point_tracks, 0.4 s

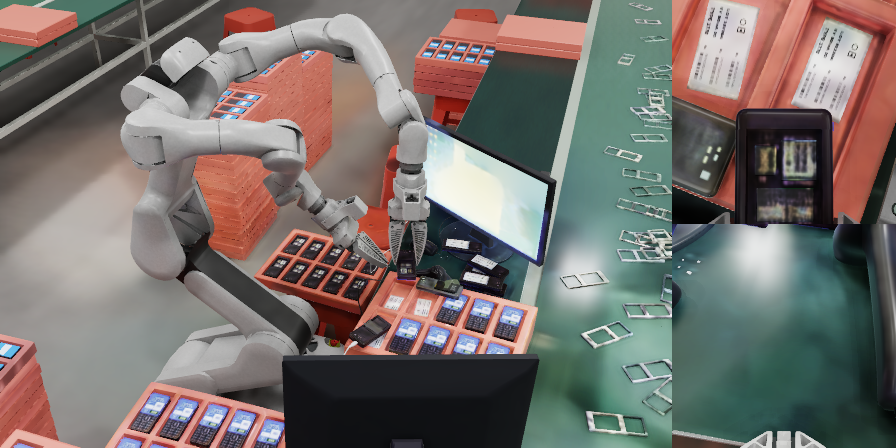R 129 107 2052, 72 64 27, -18 55 -82, 7. L 179 88 1871, -1 91 42, -100 -2 3, 45. Camera 1266, 0 -83 -56
0: (351.7, 235.0, 2.019)
1: (382.9, 259.4, 2.063)
2: (381.7, 265.0, 2.041)
10: (408.6, 215.6, 1.821)
11: (393.5, 258.2, 1.872)
12: (419.0, 258.8, 1.870)

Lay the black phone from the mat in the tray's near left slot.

0: (351.7, 235.1, 2.019)
1: (382.8, 260.2, 2.060)
2: (381.9, 264.4, 2.044)
10: (408.0, 222.6, 1.795)
11: (392.5, 264.1, 1.851)
12: (415.1, 267.9, 1.839)
